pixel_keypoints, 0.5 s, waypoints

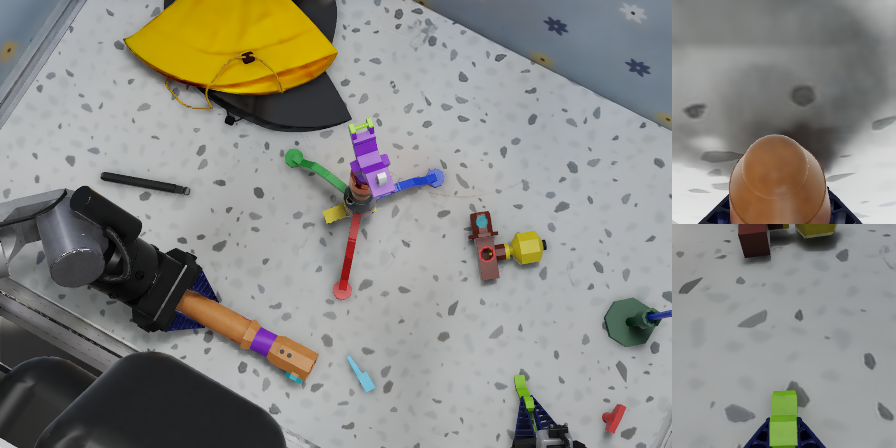R 278 257 1253, -10 -76 65, 99 -10 3, 11. L -196 131 1300, 47 40 79, 47 -87 16, 40. Camera 1317, 0 -18 -98

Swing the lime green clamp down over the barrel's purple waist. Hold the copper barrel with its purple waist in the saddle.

R703846421675725426689722426 L312562400372593407365613411
